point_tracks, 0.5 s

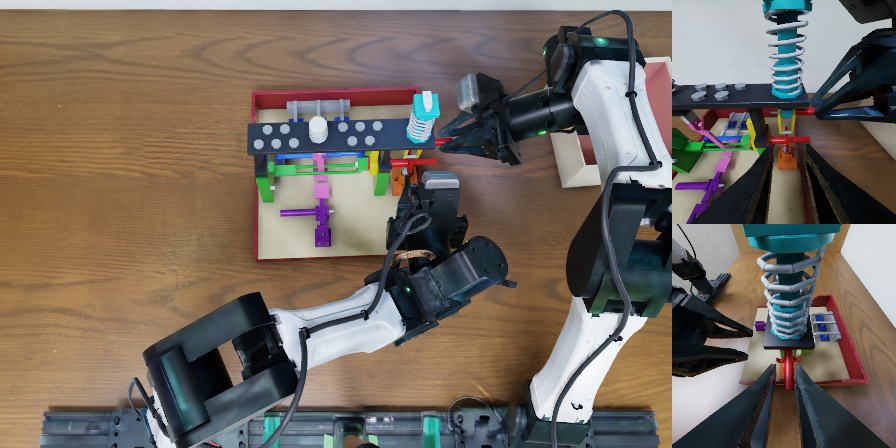R 159 -119 797, -85 20 49, -3 -94 34, 20. L 116 -57 792, -4 -84 54, 100 -4 2, 31. Camera 900, 0 -32 -95
0: (534.7, 114.9, 0.739)
1: (449.6, 152.7, 0.791)
2: (446.8, 127.5, 0.804)
10: (430.1, 258.2, 0.727)
11: (437.0, 183.0, 0.792)
12: (400.7, 184.2, 0.791)

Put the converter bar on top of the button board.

0: (562.8, 106.3, 0.716)
1: (473.4, 143.0, 0.774)
2: (470.6, 116.3, 0.783)
10: (430.1, 258.2, 0.727)
11: (437.0, 182.9, 0.792)
12: (400.7, 184.2, 0.791)
